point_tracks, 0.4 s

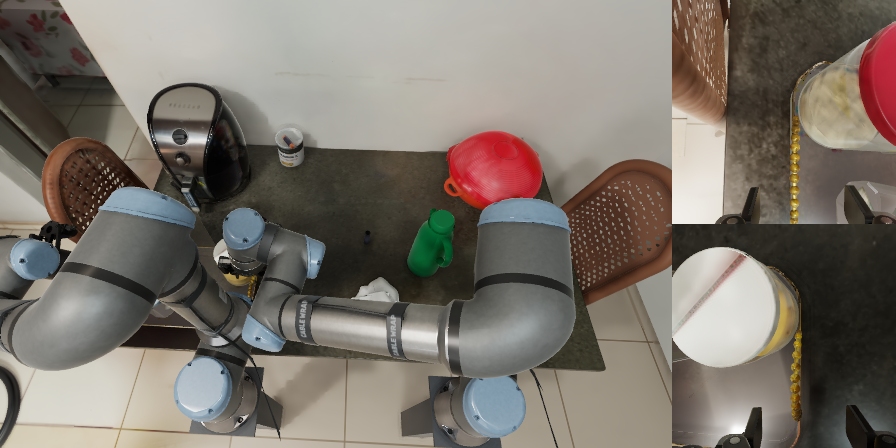R -221 133 940, -17 41 90, 98 13 13, 60. L -621 132 987, 30 27 91, 95 -12 -28, 60. Camera 1035, 0 -52 -85
0: (248.2, 260.5, 0.832)
1: (234.7, 273.9, 0.935)
2: (266.1, 277.2, 0.945)
10: (63.3, 265.5, 0.877)
11: (118.7, 271.5, 0.976)
12: (95.7, 273.9, 0.998)

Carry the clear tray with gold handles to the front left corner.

done
